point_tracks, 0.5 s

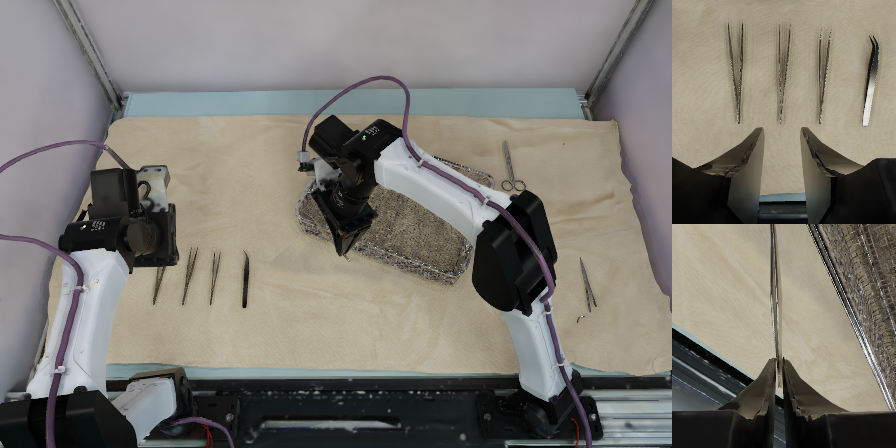R 9 39 931, -30 53 80, 78 -34 52, 4. L -293 51 900, 2 -3 100, 100 -3 -2, 25. Camera 934, -1 -52 -86
0: (364.2, 208.9, 0.835)
1: (335.6, 248.3, 0.925)
2: (346.2, 243.3, 0.937)
10: (138.3, 260.2, 0.780)
11: (179.1, 253.2, 0.900)
12: (153.1, 253.9, 0.900)

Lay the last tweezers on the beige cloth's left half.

0: (305.3, 231.3, 0.822)
1: (285.1, 254.6, 0.927)
2: (296.1, 254.1, 0.933)
10: (138.3, 260.1, 0.780)
11: (179.4, 253.2, 0.900)
12: (152.7, 253.8, 0.900)
